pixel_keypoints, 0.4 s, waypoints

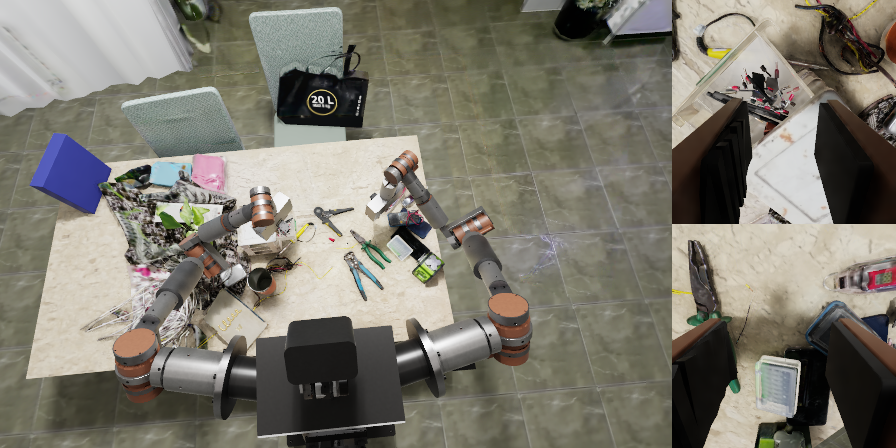R 168 -49 1270, 0 33 94, 72 -66 23, 40. L -202 10 1188, 1 33 94, -57 78 -26, 27. Camera 1348, -1 -33 -94

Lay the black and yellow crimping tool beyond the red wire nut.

done
